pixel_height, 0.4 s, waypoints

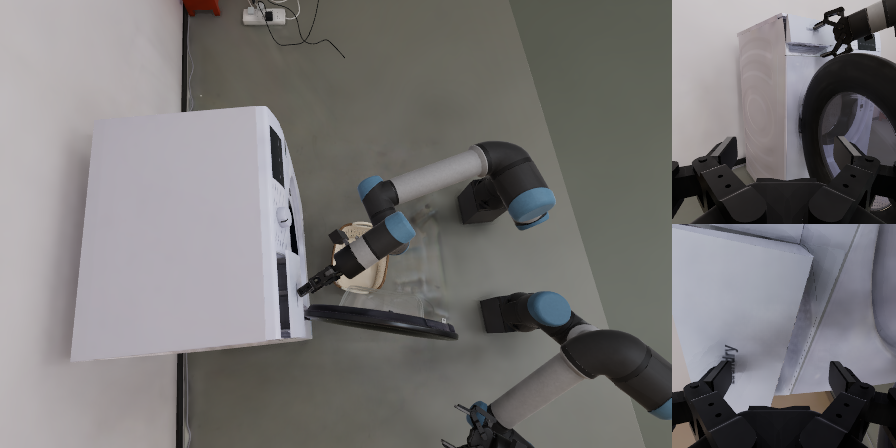R -73 947 112, -81 30 -50, 23 95 20, 85. L 301 1095 -218, -89 3 46, 46 0 89, 85. Camera 1712, 0 96 29, 100 0 0

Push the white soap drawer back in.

R296291762500500500501 L451424616500500500500
